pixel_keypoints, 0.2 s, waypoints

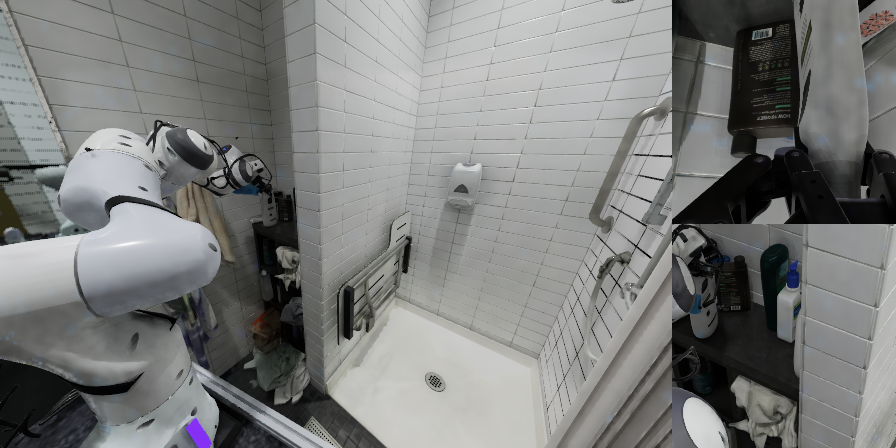R -380 -166 1162, 24 41 88, -94 -12 31, 33. Camera 544, 0 -94 -34

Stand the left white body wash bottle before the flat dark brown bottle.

R420438501433456505430456497
